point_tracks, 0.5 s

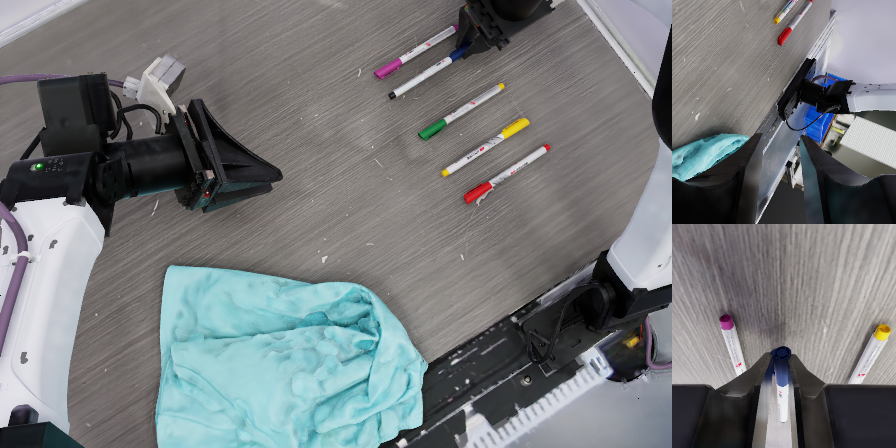R 186 -248 789, -4 12 99, 54 84 -7, 13. L -82 -54 638, 81 -23 54, 44 -36 -82, 29. Camera 759, 0 -19 -98
0: (498.0, 1.4, 0.670)
1: (463.2, 35.5, 0.790)
2: (476.5, 54.7, 0.788)
10: (157.6, 197.3, 0.573)
11: (270.3, 165.9, 0.617)
12: (255.6, 184.8, 0.658)

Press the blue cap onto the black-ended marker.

0: (495.9, 13.9, 0.685)
1: (468.6, 56.6, 0.805)
2: (476.9, 67.5, 0.801)
10: (149.0, 194.1, 0.551)
11: (266.8, 160.5, 0.593)
12: (251.6, 178.7, 0.635)
